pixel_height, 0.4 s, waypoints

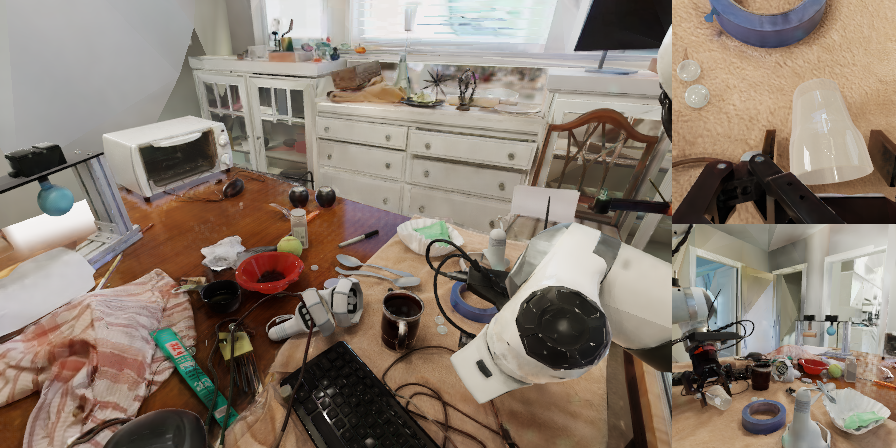R 277 507 390, 24 80 54, 92 -2 -38, 66. Camera 528, -1 51 86, 100 1 0

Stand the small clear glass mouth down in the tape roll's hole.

R500350031457498515499
